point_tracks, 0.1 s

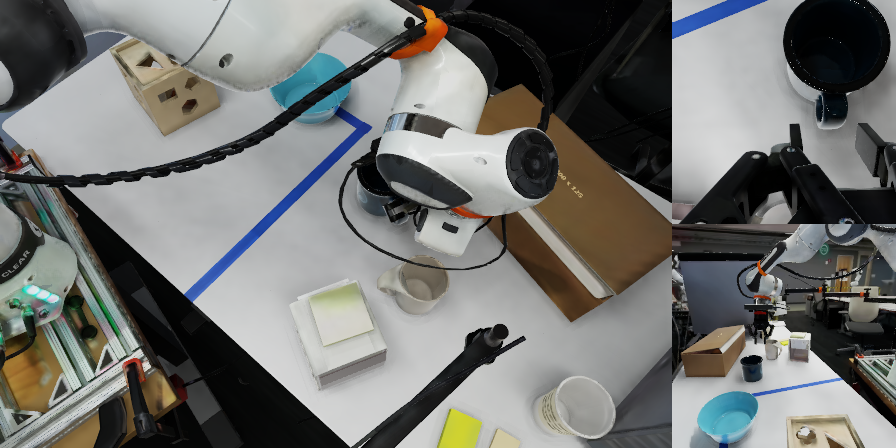R 118 -37 805, -22 6 97, 89 -40 23, 46. Camera 842, 0 -46 -89
0: (437.2, 193.1, 0.688)
1: (389.9, 209.8, 0.797)
2: (423.4, 194.5, 0.812)

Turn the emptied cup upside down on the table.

0: (450.2, 196.6, 0.701)
1: (401.5, 210.9, 0.810)
2: (433.8, 195.1, 0.825)
